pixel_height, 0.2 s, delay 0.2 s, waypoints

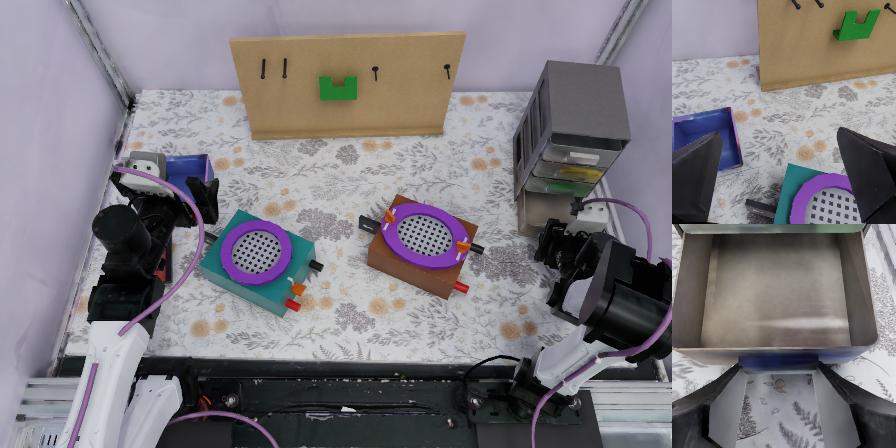R 442 933 497, 14 39 91, 99 0 -15, 50. L -259 687 481, 18 5 98, 98 -6 -18, 88. Camera 972, -1 87 50, 100 2 0

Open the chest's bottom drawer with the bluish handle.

R557261038497499501493 L187179285
